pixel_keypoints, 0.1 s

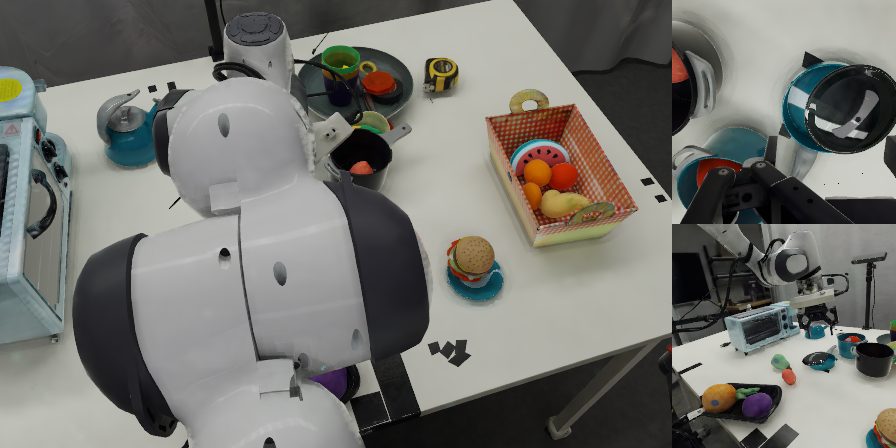R -99 -77 1015, 0 45 90, -71 63 -32, 79. Camera 926, 0 -57 -82

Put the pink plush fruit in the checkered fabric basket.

R436425457471471455412505462
